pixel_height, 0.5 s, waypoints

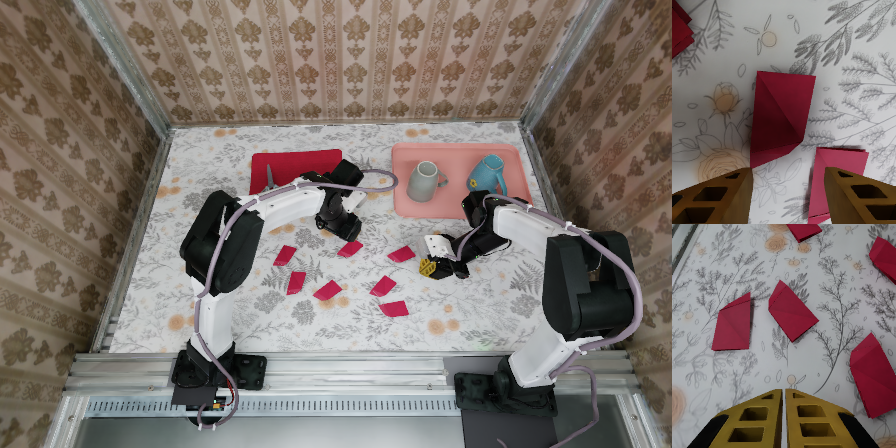R 187 787 323, -69 70 -17, -19 5 98, 0. L -1 816 451, 20 97 15, 82 -9 -56, 39. Camera 851, -2 87 50, 100 2 0

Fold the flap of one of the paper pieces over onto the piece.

R418277065504502504500 L354249058486480475490
